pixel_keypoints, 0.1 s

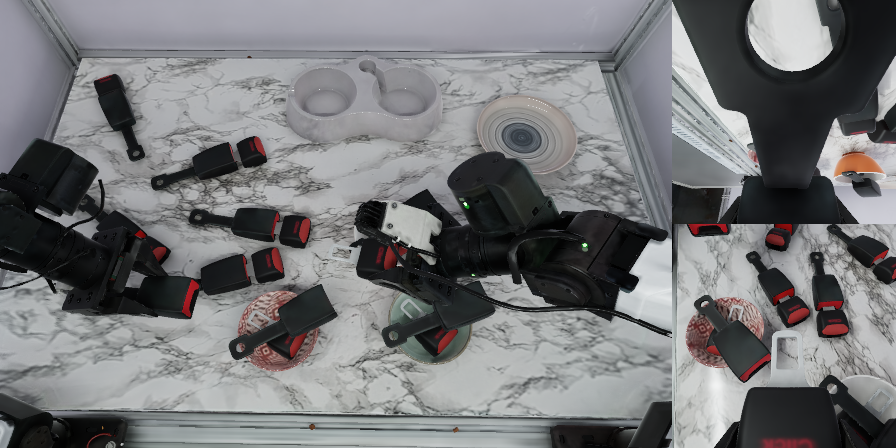R 60 45 576, -72 13 68, 25 -87 43, 53. L -240 92 600, 52 46 72, 14 -88 46, 48. Camera 720, -1 -44 -90

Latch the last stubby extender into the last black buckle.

R563563468477591481484555450 L233546492324587477317614511
